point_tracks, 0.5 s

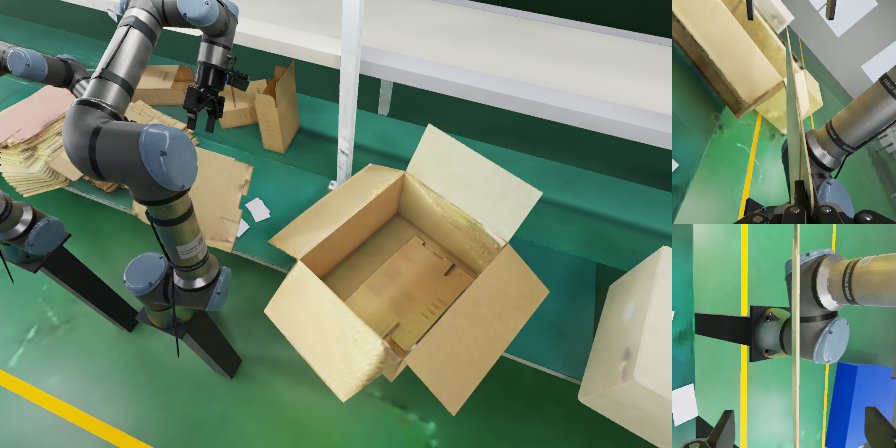R -361 -246 1031, -26 95 19, -21 14 -97, 87. L -554 -230 1076, 70 70 -11, -24 10 -96, 3. Camera 1115, 0 -56 -83
0: (209.2, 85.5, 1.008)
1: (210.8, 133.1, 1.083)
2: (188.5, 129.3, 0.979)
10: (108.5, 111.9, 1.089)
11: (133.2, 140.5, 1.065)
12: (139.4, 141.4, 1.087)

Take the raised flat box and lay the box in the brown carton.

0: (204.4, 83.6, 1.009)
1: (206.2, 131.9, 1.081)
2: (182.1, 126.3, 0.977)
10: (109.0, 110.5, 1.088)
11: (134.0, 139.1, 1.065)
12: (139.4, 140.0, 1.085)
